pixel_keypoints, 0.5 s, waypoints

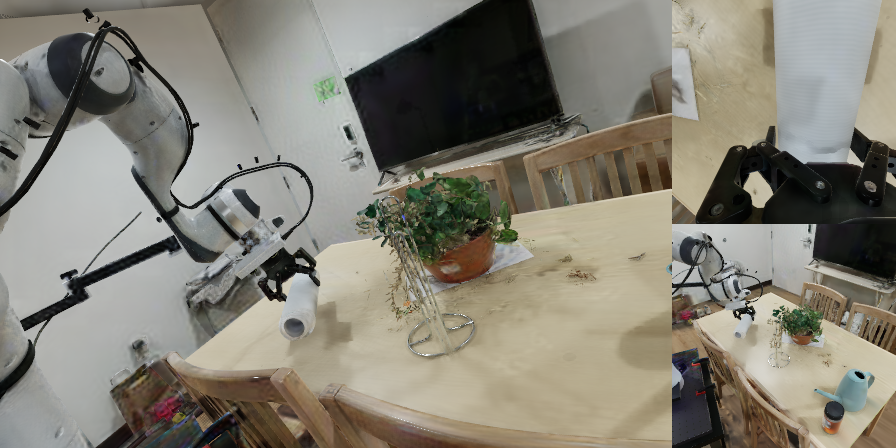R -76 180 1014, 63 76 17, -77 62 14, 82. Camera 422, -40 -89 -22

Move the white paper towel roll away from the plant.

R443571520483610524466631518
